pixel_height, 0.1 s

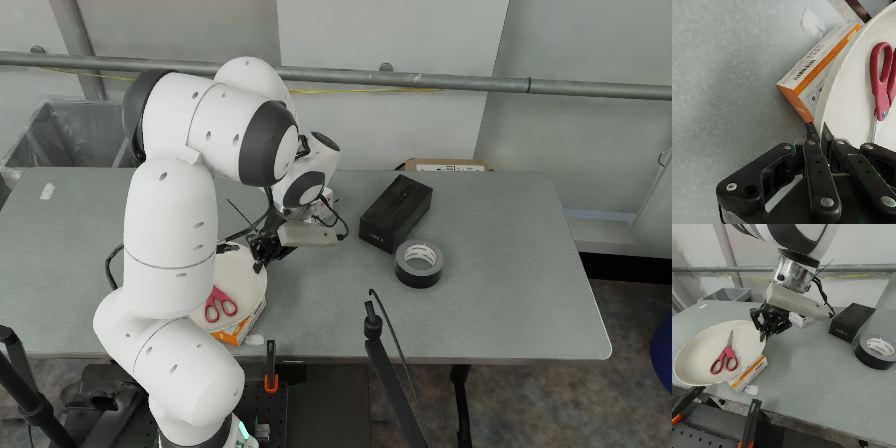R -171 1018 813, -44 87 -24, -77 -50 -40, 4. Camera 1116, 0 73 68, 100 0 0

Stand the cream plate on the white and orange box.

R260266097500500500496
